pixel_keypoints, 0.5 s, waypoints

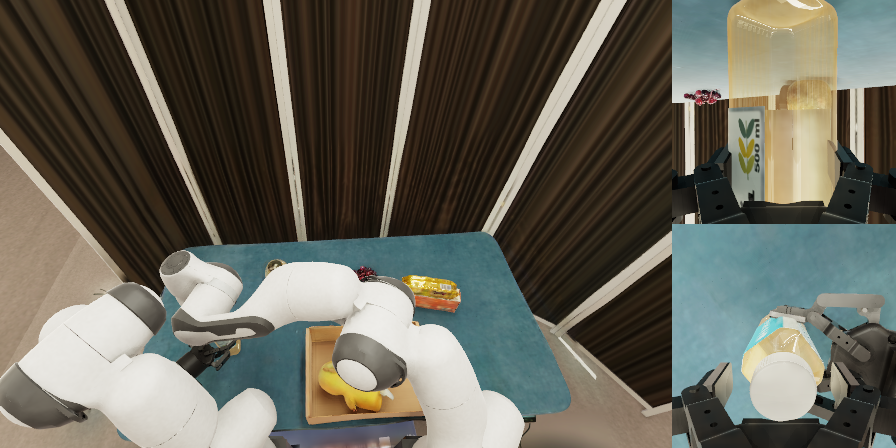R -358 303 955, 1 66 75, -44 68 -59, 68. L -358 362 1027, 55 -44 71, -83 -42 38, 57. Camera 1107, -1 -66 -75

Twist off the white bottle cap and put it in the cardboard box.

R369622498390633495372667501 L358708500386662493394672507
